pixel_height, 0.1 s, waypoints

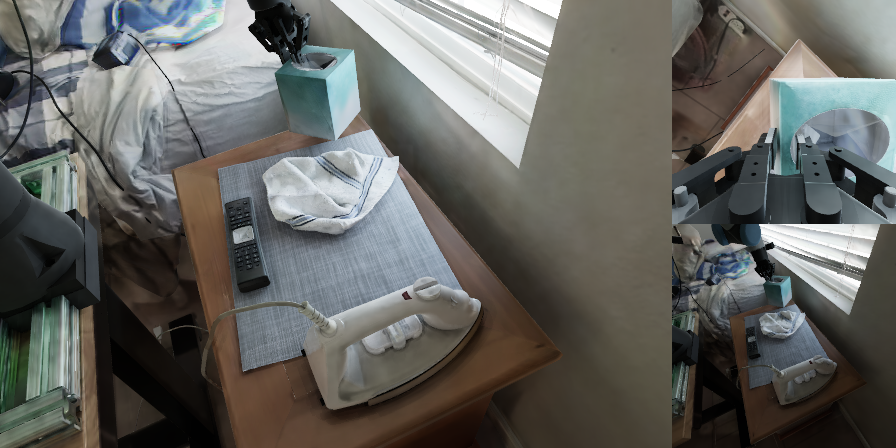R -129 394 777, 18 98 -10, 87 -20 -46, 16. Camera 554, -9 74 67, 99 12 0

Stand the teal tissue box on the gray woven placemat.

R291051180501500502499
